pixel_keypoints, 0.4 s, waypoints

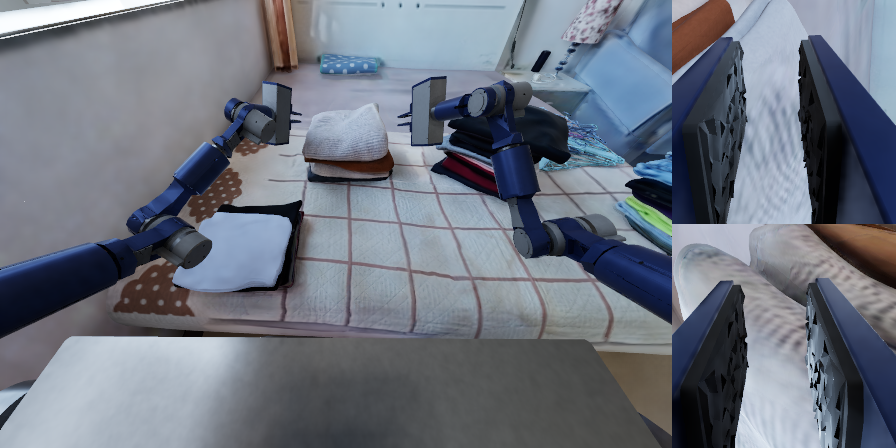R 214 -331 698, -21 -32 92, 10 93 35, 16. L -134 -363 744, 28 -39 88, 15 -89 -44, 15. Base. Camera 539, 2 -65 -76

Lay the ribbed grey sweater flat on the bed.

R588339508567340509566353504 L443340501461336504461348498 B500500500
